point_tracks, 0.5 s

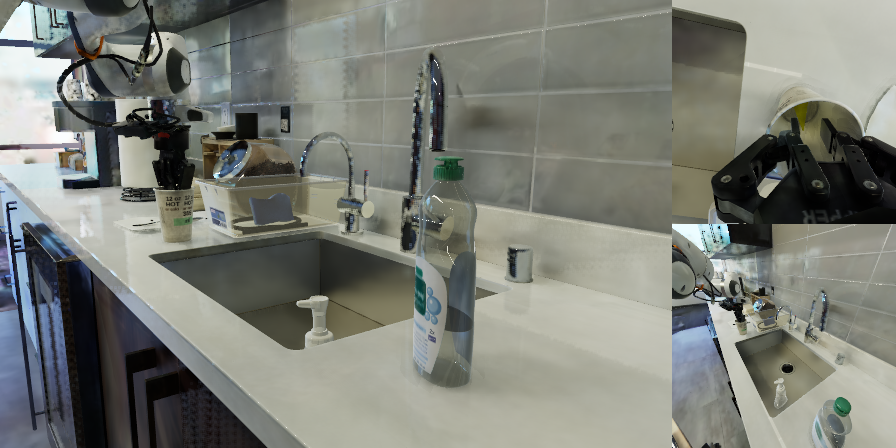R -349 -47 1184, 0 98 19, -72 -14 68, 31. Camera 431, 0 -98 -19
0: (172.2, 146.5, 1.161)
1: (181.4, 203.6, 1.167)
2: (169.3, 201.0, 1.201)

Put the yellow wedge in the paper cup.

0: (171.7, 146.3, 1.157)
1: (180.9, 203.6, 1.163)
2: (168.9, 201.1, 1.197)
